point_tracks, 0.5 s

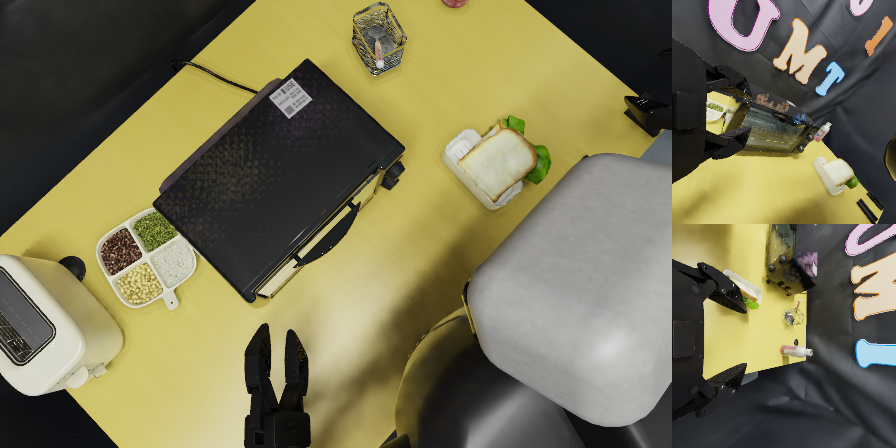R 477 -235 819, -62 -41 67, 64 -75 14, 92. L -87 161 774, -5 -91 40, 56 31 77, 55. Camera 1001, 0 -17 -99
0: (722.4, 93.5, 0.739)
1: (617.2, 100.9, 0.811)
2: (657.0, 50.3, 0.827)
10: (278.1, 417.2, 0.726)
11: (293.6, 335.5, 0.803)
12: (261.1, 328.0, 0.746)

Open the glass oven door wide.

10: (313.3, 361.5, 0.767)
11: (324.5, 285.0, 0.829)
12: (318.4, 277.8, 0.771)
